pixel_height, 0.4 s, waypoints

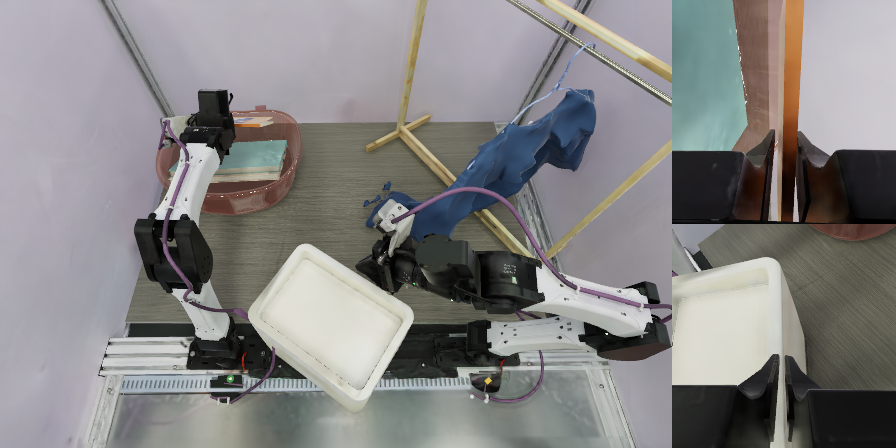R 37 634 273, -78 39 49, 58 19 79, 7. L -308 696 698, -42 54 72, 1 -80 60, 12. Camera 956, -2 87 49, 100 2 0

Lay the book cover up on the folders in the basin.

R355269315517496485499 L216129215491487507488
